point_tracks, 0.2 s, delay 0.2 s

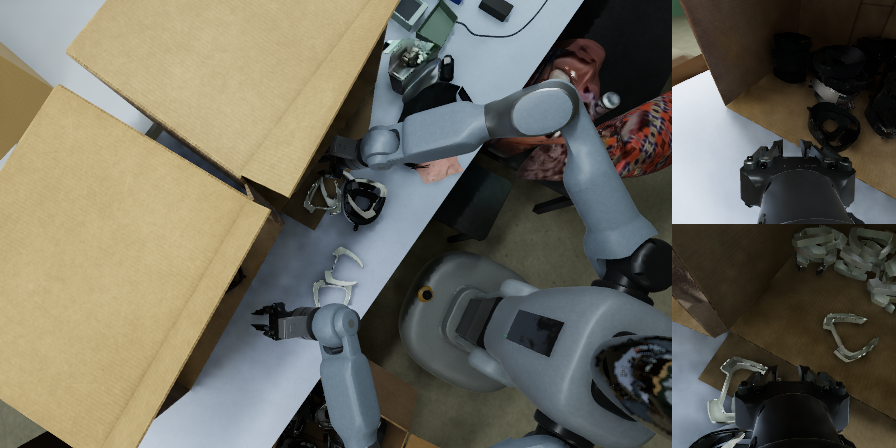R -48 -167 1206, -52 4 85, 11 -99 11, 31. L -220 255 1091, -73 11 67, -5 -99 11, 27. Camera 1258, -1 -11 -99
0: (341.3, 160.8, 1.104)
1: (318.9, 176.1, 1.204)
2: (320.9, 159.3, 1.209)
10: (283.0, 321.4, 1.011)
11: (253.7, 310.4, 1.094)
12: (254.3, 328.3, 1.088)

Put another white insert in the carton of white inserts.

0: (345.8, 202.1, 1.080)
1: (326.4, 213.6, 1.187)
2: (330.0, 196.2, 1.192)
10: (283.0, 321.5, 1.011)
11: (253.7, 310.4, 1.094)
12: (254.3, 328.5, 1.088)
